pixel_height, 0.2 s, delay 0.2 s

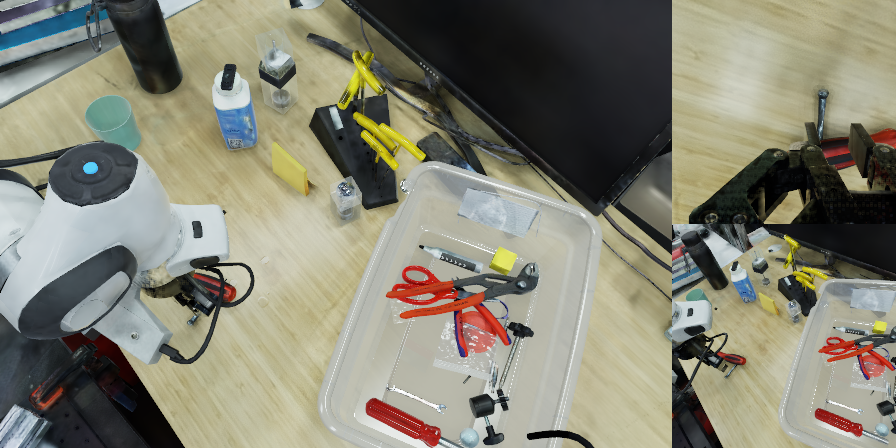R -206 742 260, 1 100 1, -84 0 54, 28. Camera 813, 0 89 46, 100 0 0

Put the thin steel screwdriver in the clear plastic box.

R195310031498503501499
